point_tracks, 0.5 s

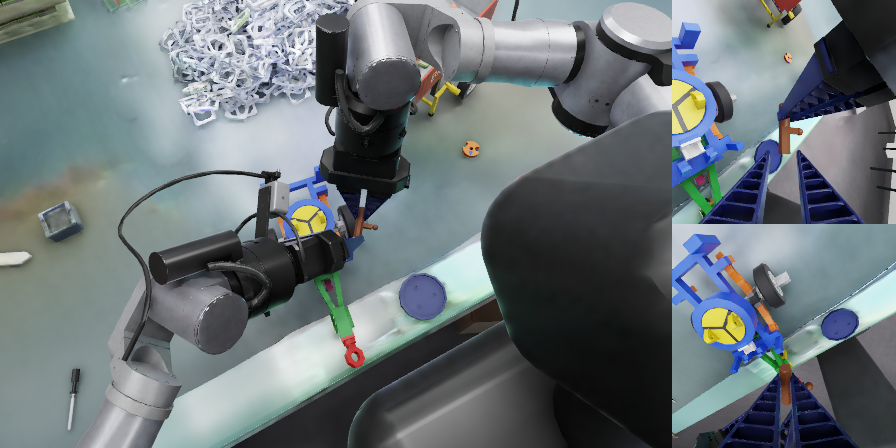R 38 -16 775, -3 55 83, 99 16 -6, 11. L 23 23 758, 64 -27 72, 70 -17 -69, 28. Camera 918, 0 -35 -94
0: (368.2, 161.4, 0.675)
1: (351.0, 211.6, 0.776)
2: (371.6, 214.9, 0.774)
10: (294.5, 267.0, 0.672)
11: (363.6, 237.4, 0.742)
12: (339.9, 242.3, 0.775)

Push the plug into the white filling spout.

0: (368.0, 161.3, 0.675)
1: (354.7, 212.2, 0.776)
2: (367.8, 214.3, 0.775)
10: (301.2, 263.1, 0.680)
11: (368.8, 234.1, 0.750)
12: (345.4, 238.9, 0.783)
